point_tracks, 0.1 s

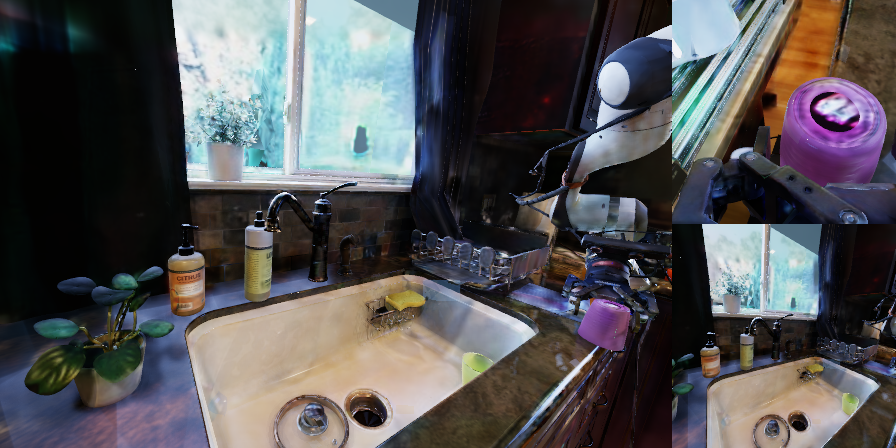R 581 210 582, -58 61 -55, -76 -16 63, 88. Camera 324, 7 -98 -20
0: (606.6, 281.2, 0.648)
1: (641.8, 331.6, 0.549)
2: (572.3, 312.2, 0.616)

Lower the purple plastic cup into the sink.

0: (607.9, 283.8, 0.641)
1: (627.9, 332.4, 0.557)
2: (584.2, 319.2, 0.599)
